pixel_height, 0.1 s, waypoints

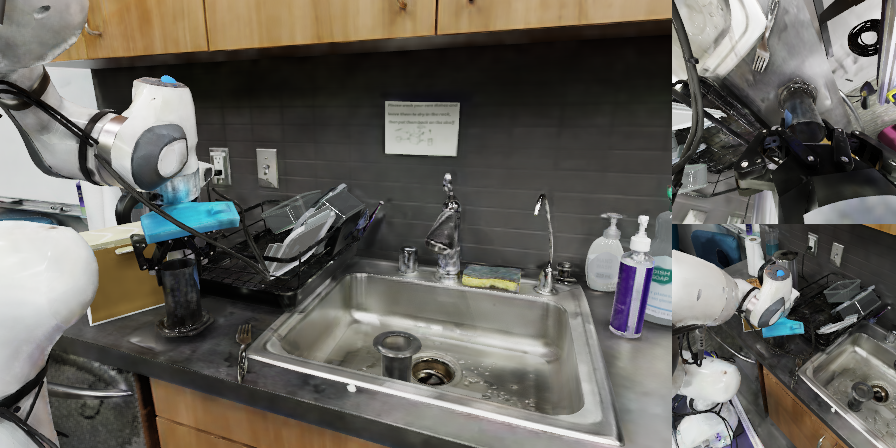R -290 313 725, -13 96 24, -86 1 -51, 65. Camera 422, -1 29 96, 100 2 0

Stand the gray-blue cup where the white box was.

R178277107501500501461
